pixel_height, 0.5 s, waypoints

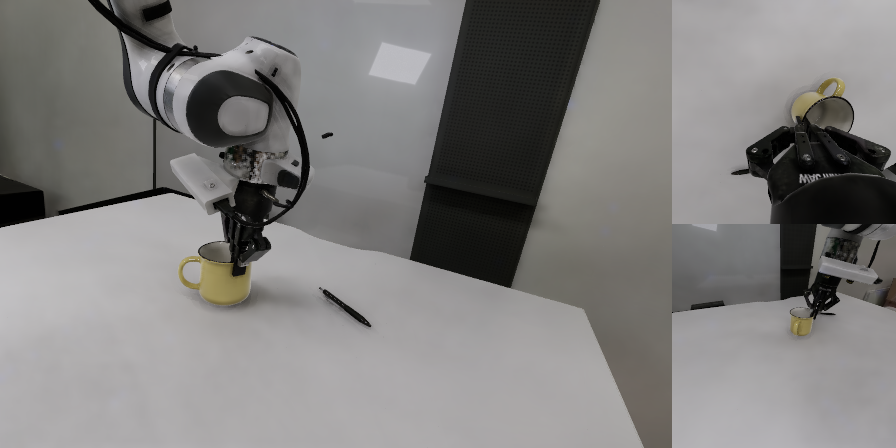R -125 285 584, -11 98 13, -63 -17 76, 8. Camera 360, 4 30 95, 99 -14 0

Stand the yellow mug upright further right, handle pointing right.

R251252111499470500492
